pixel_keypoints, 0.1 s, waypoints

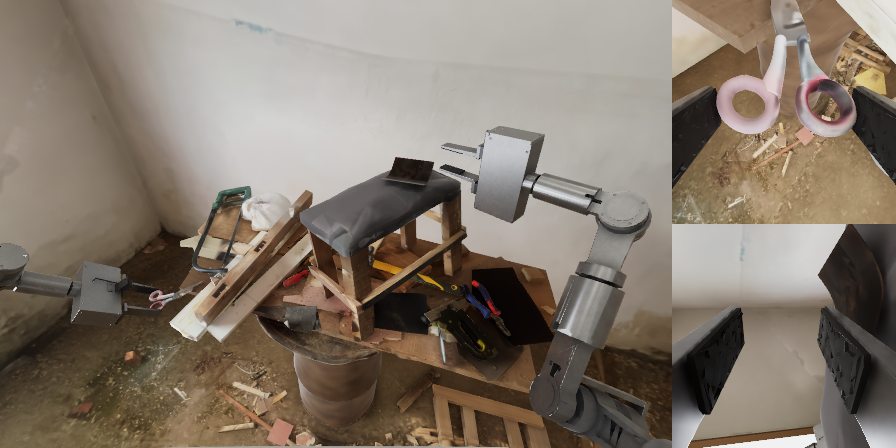R 246 -146 703, -60 -40 70, 10 82 56, 42. L -498 212 873, 62 33 71, 48 56 -68, 74. Base. Head 0 40. Camera 732, 0 -77 -64

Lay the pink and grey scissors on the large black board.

R663424500613382503610418498 L263608489315630505313608474 B500500500 E500499
